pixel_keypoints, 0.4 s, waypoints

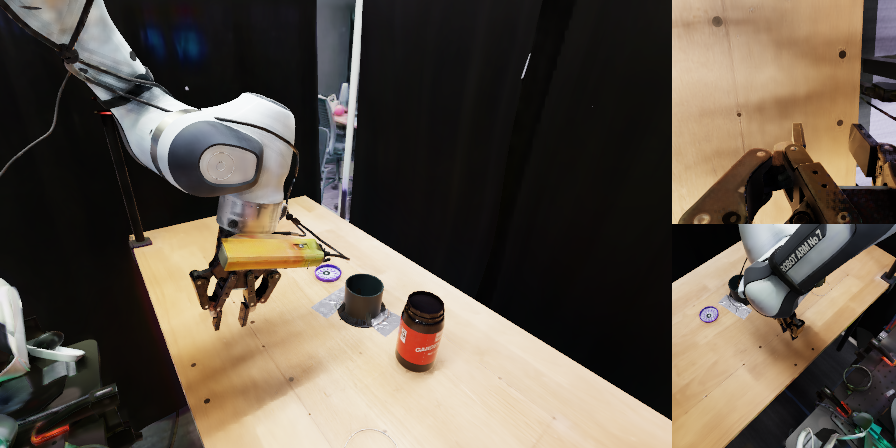R -173 156 543, -25 92 30, -82 -3 -58, 36. Camera 487, 4 -89 -46

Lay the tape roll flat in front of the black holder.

R324620280330729296278741270
